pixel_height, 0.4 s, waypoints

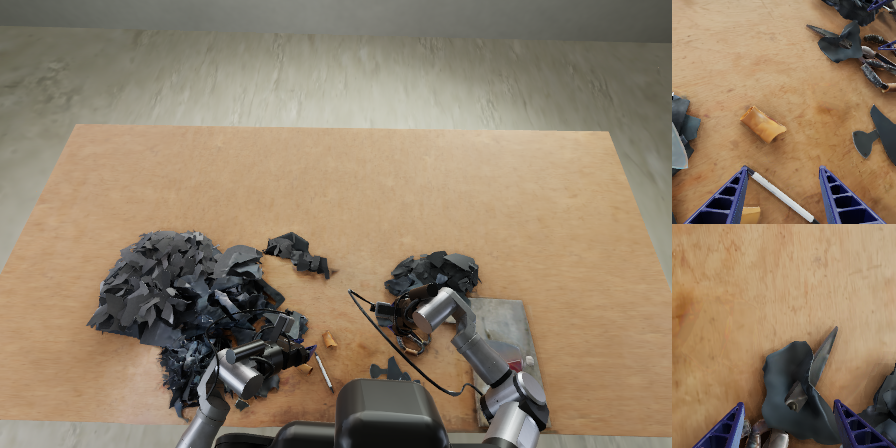R 170 1242 351, -38 91 18, 15 -13 98, 58. L -88 1173 253, 56 71 43, 82 -39 -43, 48. Camera 1333, 0 87 49, 100 0 0

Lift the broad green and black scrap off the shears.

R394318079497490483501 L308343159500500500499
